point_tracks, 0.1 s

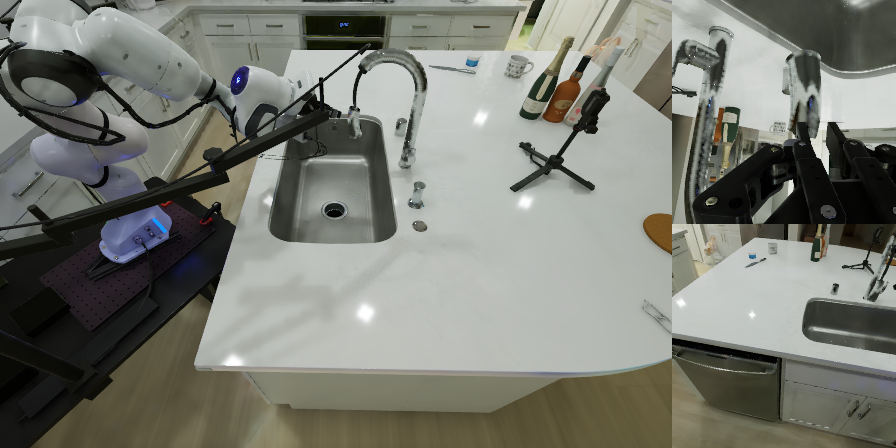R -3 -358 969, 67 -5 74, -66 -50 56, 21. Camera 705, 0 -66 -75
0: (307.8, 103.9, 0.880)
1: (339.4, 115.0, 0.957)
2: (331.1, 111.4, 0.980)

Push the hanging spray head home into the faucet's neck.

0: (308.5, 104.4, 0.883)
1: (344.2, 117.3, 0.949)
2: (327.7, 110.1, 0.995)
